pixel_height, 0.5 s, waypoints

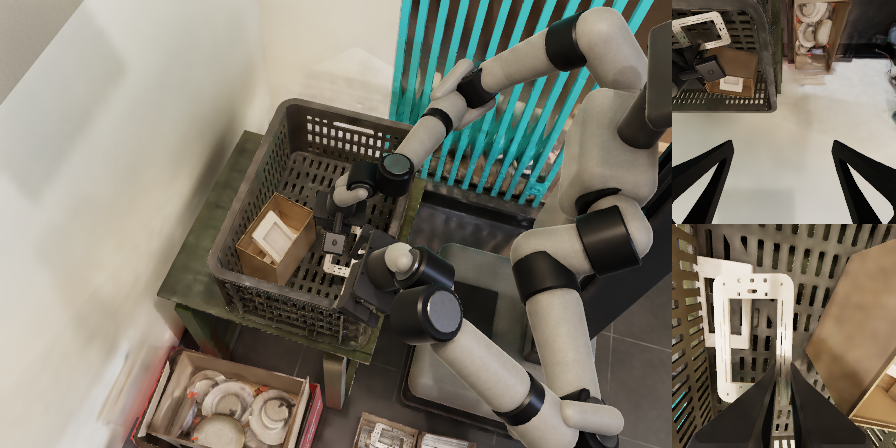R 1 1050 593, -13 99 -8, -98 -12 16, 12. L 20 778 354, -52 84 18, -30 1 -95, 89. Camera 1702, 0 86 51, 100 0 0

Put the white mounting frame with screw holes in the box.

R314217718544446516488 L348283925500500500500
